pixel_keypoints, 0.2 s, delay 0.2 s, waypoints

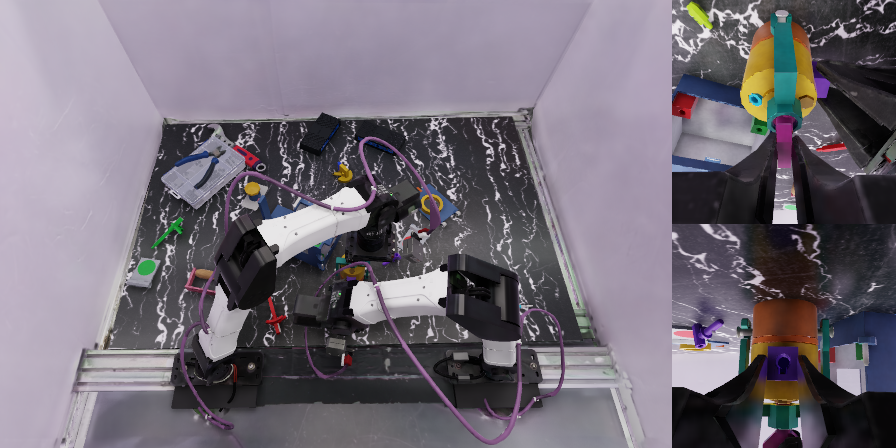R 33 146 961, 8 0 100, -99 -13 8, 22. L 39 74 924, 3 49 87, -9 87 -49, 9. Camera 962, -1 -50 -87

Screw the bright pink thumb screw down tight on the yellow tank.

R511606500519593501510592499 L518511506515554509520543502
